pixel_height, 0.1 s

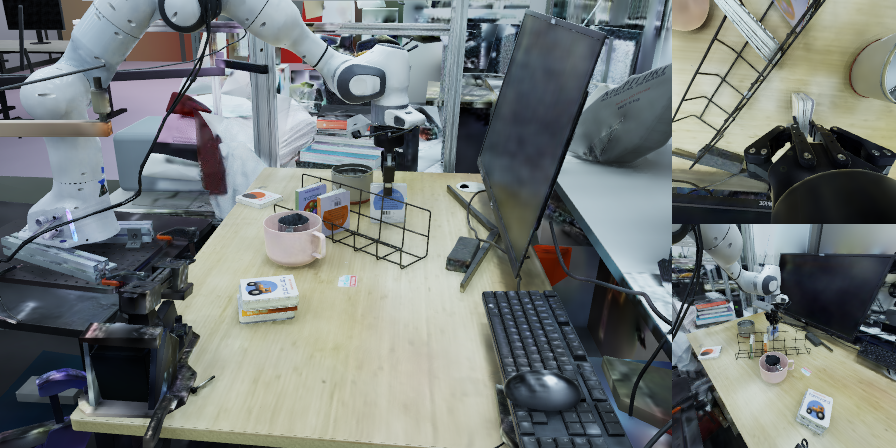R 126 483 1385, 0 100 0, 4 0 100, 21. Camera 569, 0 38 92, 100 0 0

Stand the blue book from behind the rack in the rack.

R386185097500500500479
